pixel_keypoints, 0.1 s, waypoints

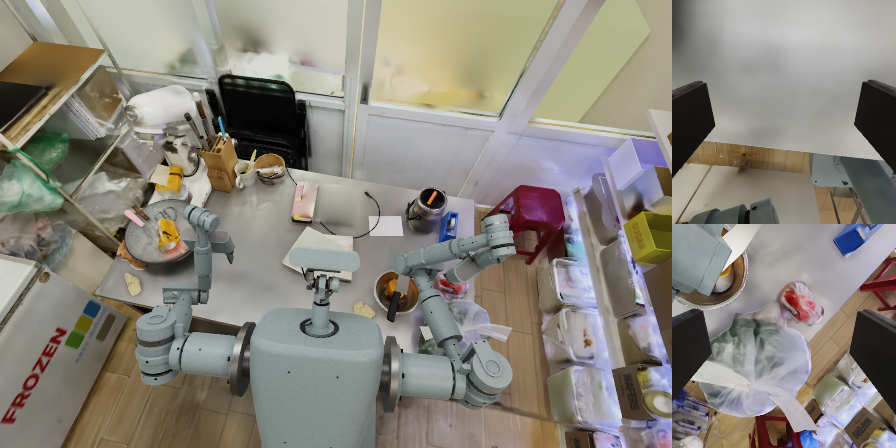R 387 141 1084, 2 25 97, 84 -53 12, 88. L -434 126 1282, -3 52 86, 100 8 -1, 88. Camera 1371, 2 -52 -86

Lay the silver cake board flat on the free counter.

L382518547413540523389543549
